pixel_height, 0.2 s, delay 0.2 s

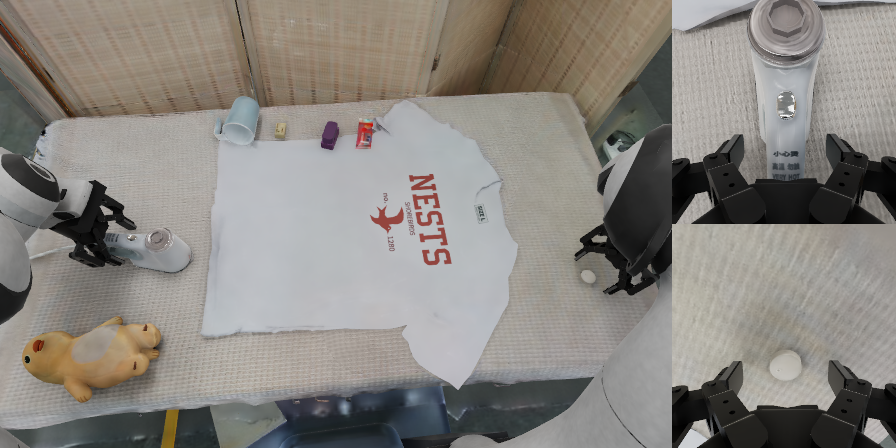R 541 819 305, -19 98 -11, 49 0 -87, 75. L -441 786 357, 37 93 -3, -7 0 -100, 72. Camera 844, 0 89 46, 100 0 0

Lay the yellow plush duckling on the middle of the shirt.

R617258099499500500510 L091230135500500499513
